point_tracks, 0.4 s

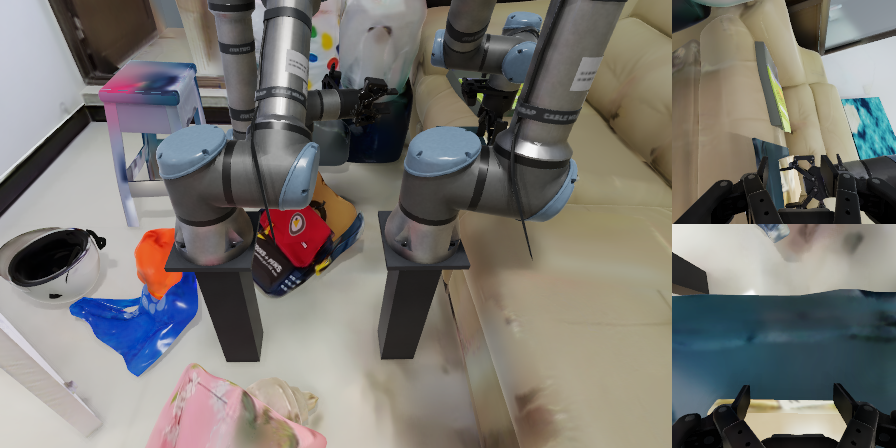R 405 -217 1053, -2 73 69, 4 -69 73, 88. L 150 -336 1051, 91 -17 37, 21 -58 -78, 60. Camera 589, 2 -73 -69
0: (496.9, 103.8, 0.971)
1: (488.5, 155.9, 1.014)
2: (478.9, 134.9, 1.092)
10: (351.6, 103.5, 1.006)
11: (395.8, 88.7, 1.019)
12: (386.3, 113.1, 1.082)

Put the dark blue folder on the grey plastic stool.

0: (533.7, 103.4, 0.966)
1: (523.5, 155.7, 1.009)
2: (511.5, 134.6, 1.088)
10: (373.2, 134.2, 1.035)
11: (418.9, 120.1, 1.025)
12: (412.1, 144.7, 1.085)
